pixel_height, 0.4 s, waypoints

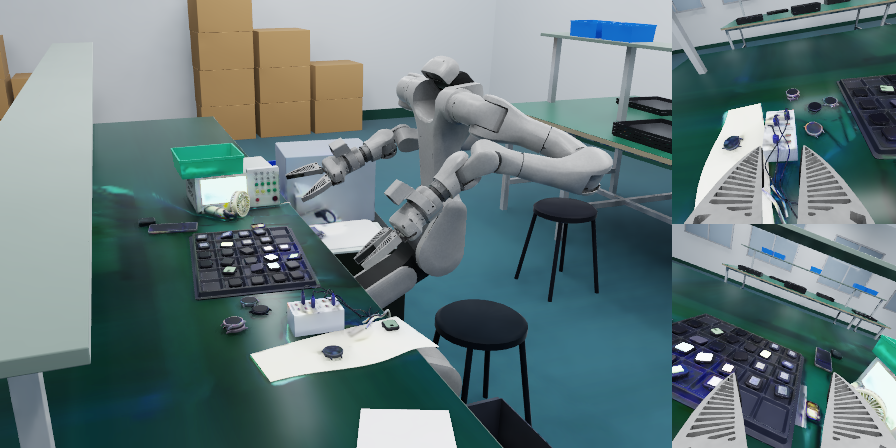R -129 636 2096, -88 37 -31, -43 -33 84, 119. L 70 652 1526, -73 61 -30, -28 13 95, 49. Camera 806, 0 34 94, 100 0 0

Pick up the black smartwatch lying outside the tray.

R297187170500500500499 L396302071527494457501
